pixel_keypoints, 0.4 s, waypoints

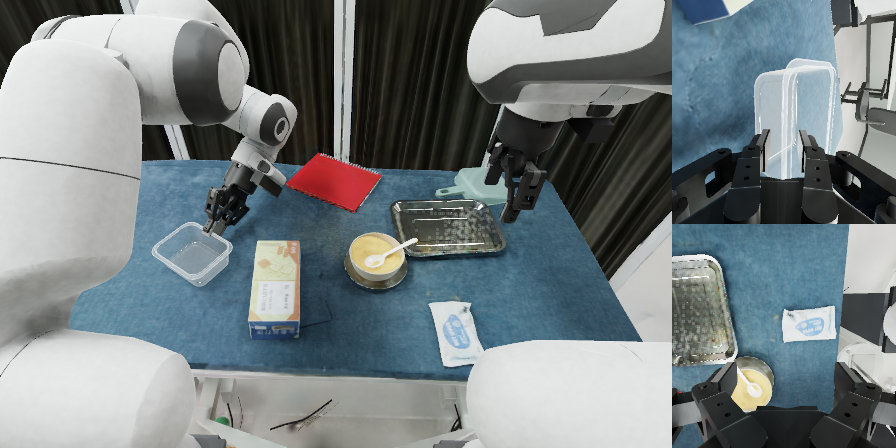R 254 -40 604, -3 72 69, -3 69 -72, 85. L -274 12 870, -47 88 -9, -30 -26 -92, 26. Camera 686, 2 -71 -71

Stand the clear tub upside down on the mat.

L405440498376507512381510485
